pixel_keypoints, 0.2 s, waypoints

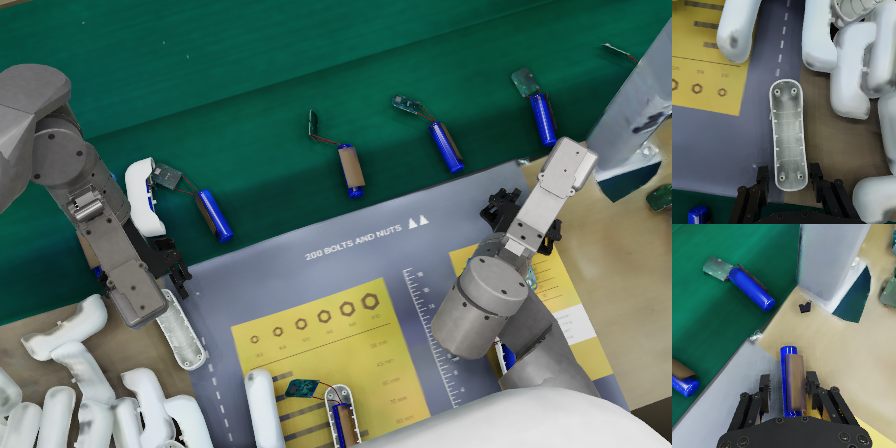R 228 -21 917, 39 -38 84, 85 50 -17, 34. L -196 84 877, 24 65 72, -86 49 -15, 40. Camera 889, 0 -31 -95

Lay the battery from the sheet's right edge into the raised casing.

R673538506685470502701483509 L283519512322627513337614506
